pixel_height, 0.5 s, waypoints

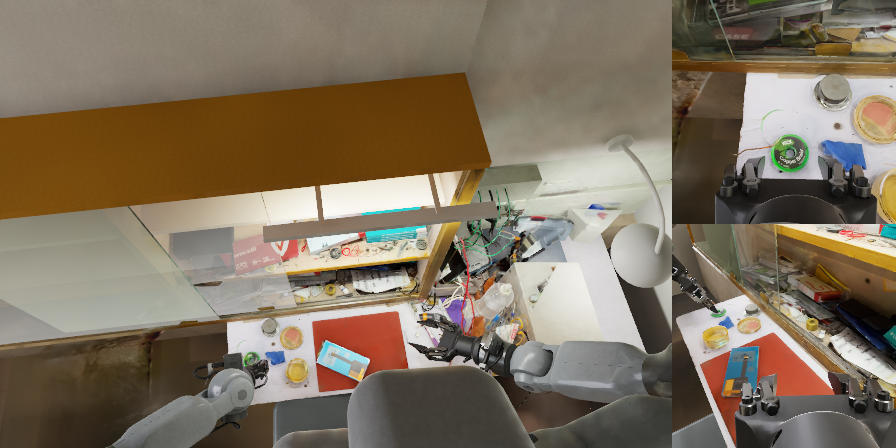R 181 1264 314, -73 58 37, 44 -1 90, 60. L -256 1388 264, -6 91 41, 99 -1 15, 62. Camera 1423, -2 90 44, 100 2 0

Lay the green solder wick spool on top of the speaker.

R416333160500500500501 L251362014500500500501
